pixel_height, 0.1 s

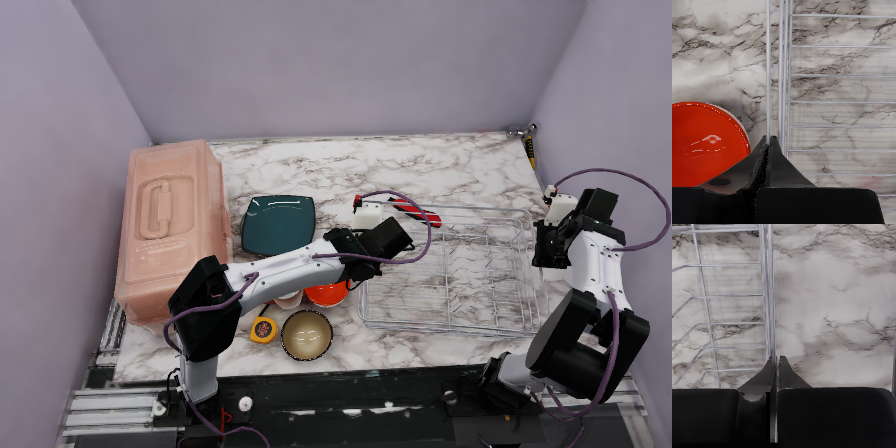R 445 816 436, 3 87 49, 100 2 -8, 2. L 46 811 430, 6 77 64, 100 -1 -8, 2. Camera 924, -1 84 55, 100 1 0

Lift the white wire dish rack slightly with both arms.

R537260107500500500534 L362262111500500501534
